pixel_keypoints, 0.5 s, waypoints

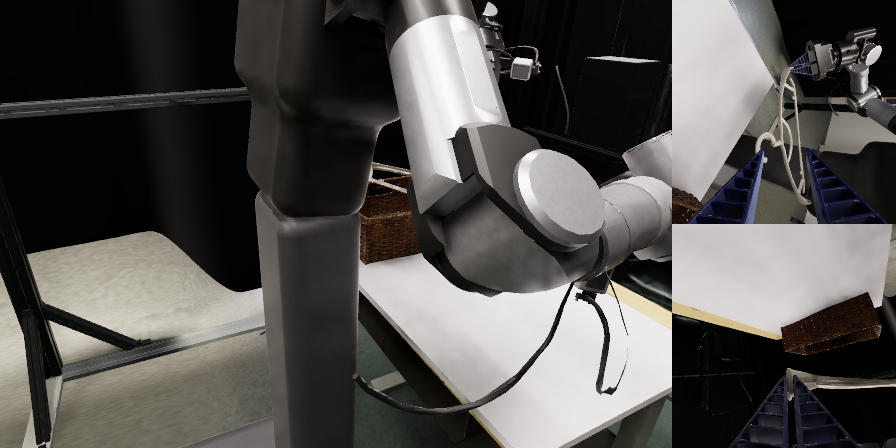R 371 16 767, -1 25 97, -98 -19 4, 9. L 334 -251 977, 1 83 -56, -17 -55 -82, 44. Camera 594, 0 -90 -43

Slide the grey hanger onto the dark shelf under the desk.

R689525461660593437648582443 L643274500655308497652345503
